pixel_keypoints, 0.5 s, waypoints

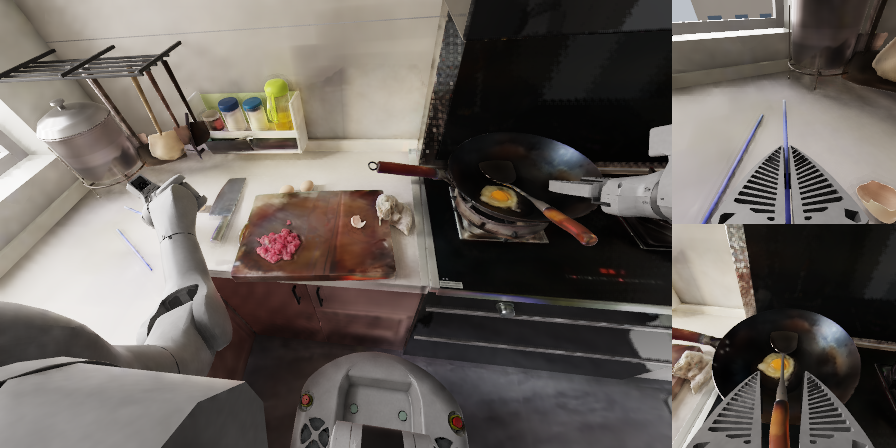R 472 -80 544, 2 -21 98, 100 -9 -4, 53. L -576 -24 842, -69 12 71, 44 -71 55, 4. Base. Head 9 51. Camera 663, -9 -64 -77

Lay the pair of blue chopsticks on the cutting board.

R796449500714443500754438500 L337476463331478471327483477 E500499
